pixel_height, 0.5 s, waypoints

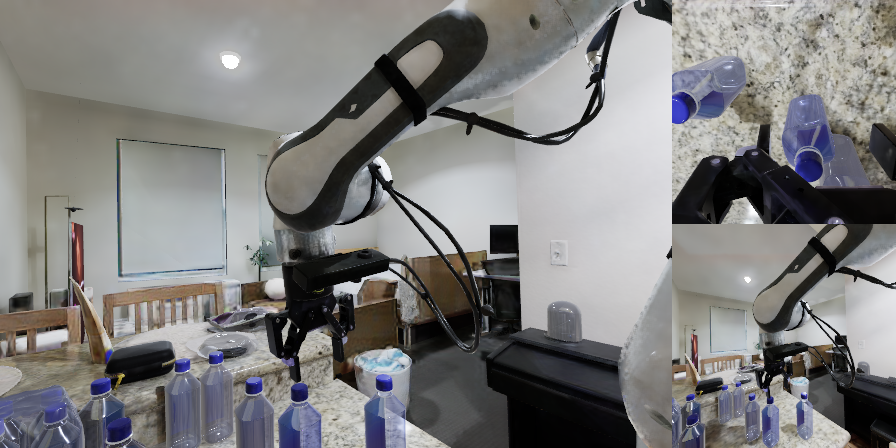R -32 211 502, 8 99 8, -81 11 -57, 74. Camera 448, 0 -1 100, 100 2 0

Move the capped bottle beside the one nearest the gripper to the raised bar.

R301358228491499509501
